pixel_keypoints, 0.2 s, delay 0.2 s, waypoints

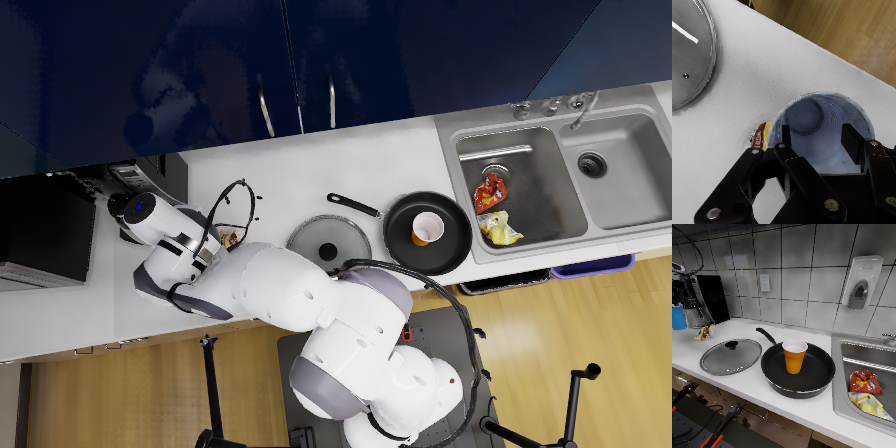R -333 114 1032, 10 42 90, -79 59 -19, 53. Camera 1221, 0 -31 -95

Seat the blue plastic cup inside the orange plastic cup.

R384535488410549489387567493
